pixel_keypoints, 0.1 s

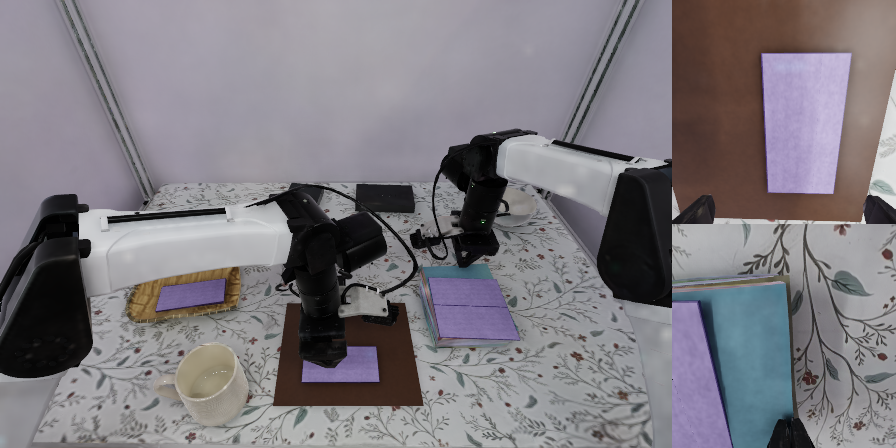R 252 75 689, 1 77 63, 6 -63 77, 0. L -11 185 569, 11 75 65, 0 65 -76, 84. Camera 578, -1 -77 -64

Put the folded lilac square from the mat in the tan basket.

R641485500627562500625551500 L491603489497722485496631494
